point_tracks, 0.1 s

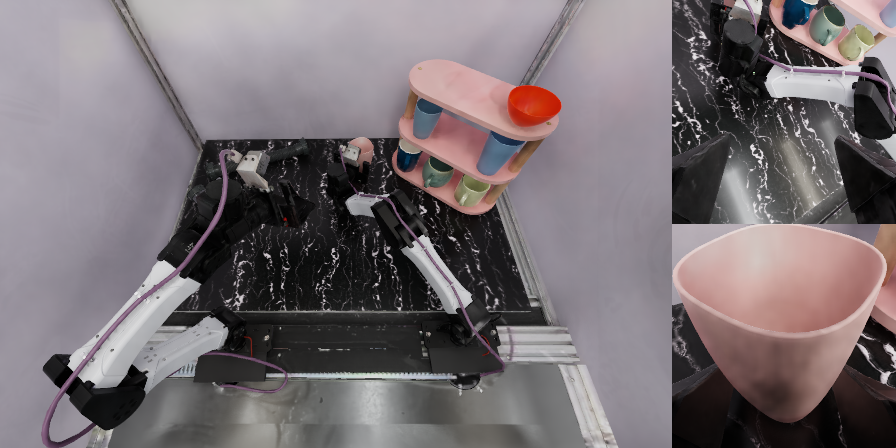R 86 -227 1079, 49 -75 45, 87 40 -28, 78. L -93 -52 663, 56 -52 64, 80 16 -58, 87. Camera 855, -2 -51 -86
0: (343.8, 185.2, 1.025)
1: (347.4, 158.6, 1.093)
2: (371.0, 167.5, 1.065)
10: (256.7, 229.6, 0.586)
11: (313.2, 204.2, 0.632)
12: (279.3, 198.9, 0.694)

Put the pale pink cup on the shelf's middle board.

0: (343.5, 183.4, 1.016)
1: (349.5, 157.0, 1.079)
2: (368.6, 164.6, 1.059)
10: (256.7, 229.6, 0.586)
11: (313.2, 204.1, 0.631)
12: (279.3, 198.9, 0.693)
